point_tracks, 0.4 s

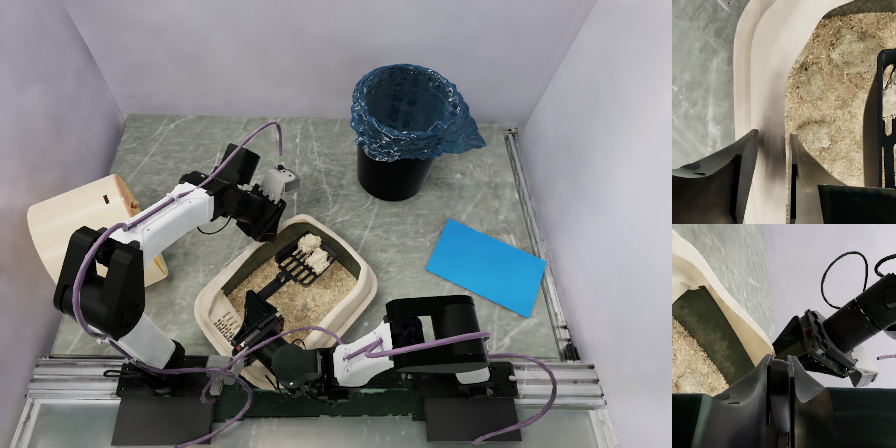R -168 145 840, -72 -59 37, 15 -65 -74, 11. L -146 20 973, 47 22 85, 66 55 -51, 21. Camera 965, 3 -51 -86
0: (291.5, 342.6, 0.796)
1: (248.7, 303.9, 0.851)
2: (248.7, 295.4, 0.828)
10: (234.4, 220.3, 0.870)
11: (276.1, 238.1, 0.962)
12: (265.2, 227.7, 0.983)

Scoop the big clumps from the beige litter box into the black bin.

0: (281.1, 330.2, 0.755)
1: (243.3, 283.7, 0.812)
2: (241.2, 279.2, 0.795)
10: (233.7, 222.6, 0.875)
11: (273.0, 239.7, 0.970)
12: (264.6, 231.7, 0.986)
